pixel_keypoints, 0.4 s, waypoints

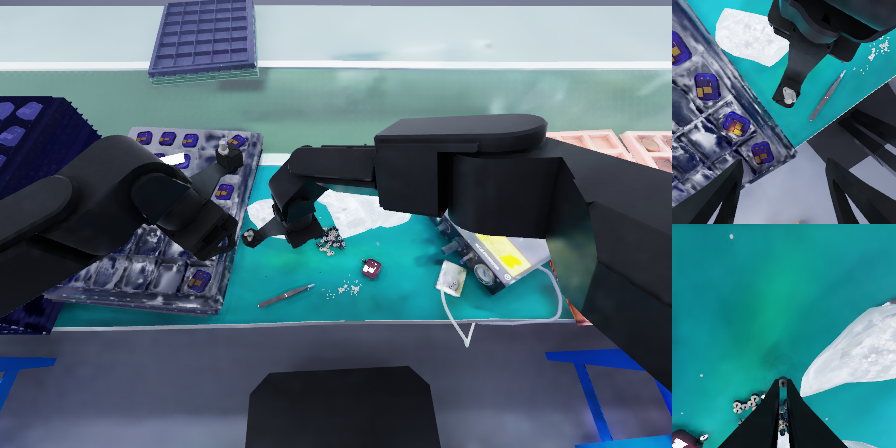R -74 34 642, 0 50 86, -47 -76 45, 5. L -186 15 454, 10 37 92, 79 53 -30, 63. Base. Camera 603, 1 -50 -87

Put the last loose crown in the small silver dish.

R461471501470522502467512498 L330461501397535503362494499 B500500500
